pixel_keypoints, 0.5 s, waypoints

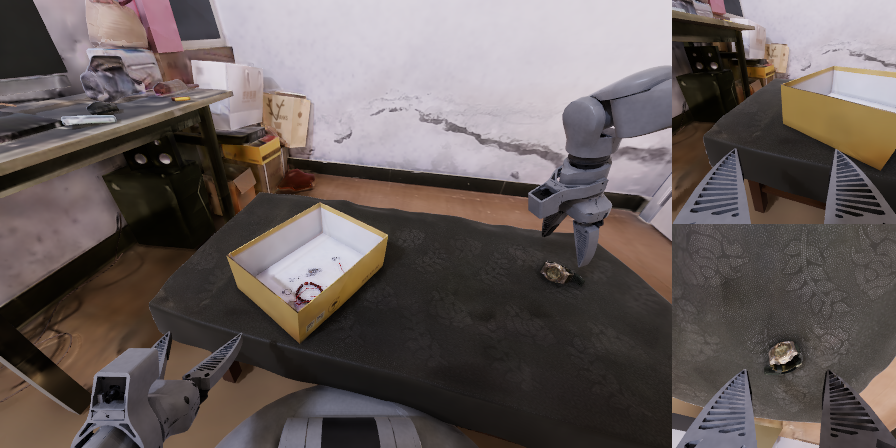R 554 54 659, 33 72 60, -15 -59 79, 98. L -243 213 498, -1 -20 98, 100 2 1, 119. Base. Camera 538, 0 -81 -58

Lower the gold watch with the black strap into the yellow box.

R752479524766561510724511520 L329751500408673500329672500 B500500500
